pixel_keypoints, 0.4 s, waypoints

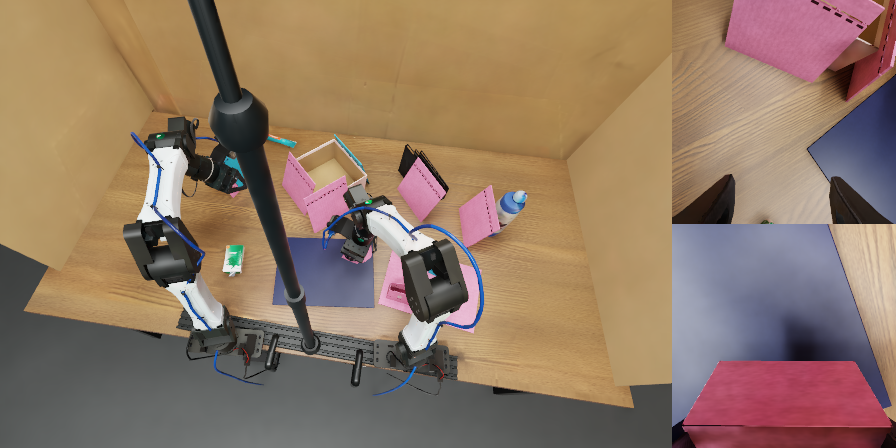R 55 71 1009, -16 43 89, 43 -78 45, 70. L -267 -113 941, 51 18 84, 75 37 -54, 47. Camera 1003, 1 -46 -89

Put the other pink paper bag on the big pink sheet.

R576521501557562504564527499 L367419500410444502398434498
